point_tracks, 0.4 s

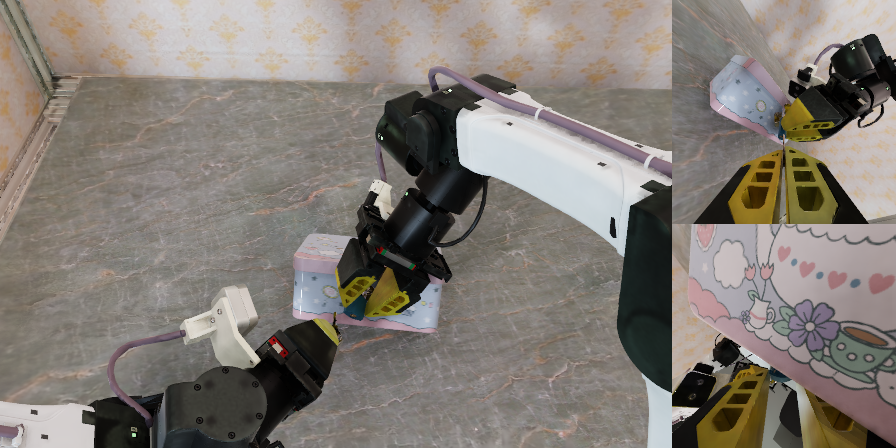R 26 83 650, -53 77 36, 84 42 34, 23. L -13 111 616, 56 -47 68, 46 -50 -73, 0. Camera 697, -2 -62 -78
0: (425.3, 215.0, 0.606)
1: (343.8, 293.8, 0.643)
2: (377.0, 308.8, 0.657)
10: (245.2, 414.2, 0.534)
11: (327.4, 329.4, 0.609)
12: (318.4, 336.8, 0.624)

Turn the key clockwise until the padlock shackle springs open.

0: (422.9, 216.0, 0.605)
1: (348.5, 298.5, 0.643)
2: (363.8, 305.8, 0.650)
10: (244.6, 420.2, 0.535)
11: (333.2, 341.4, 0.608)
12: (324.2, 348.1, 0.622)
